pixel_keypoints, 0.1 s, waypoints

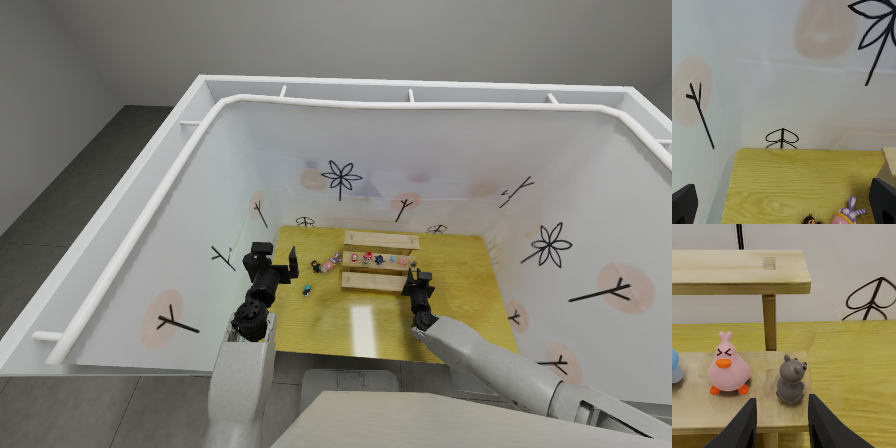R 296 179 899, 10 -67 74, 100 8 -5, 27. L -163 73 663, 5 -62 79, 100 3 -4, 89. Base. Head 0 58. Camera 988, -1 -54 -84

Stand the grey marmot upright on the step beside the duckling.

R584624474572578478588581476 L430591501 B500500500 E500501
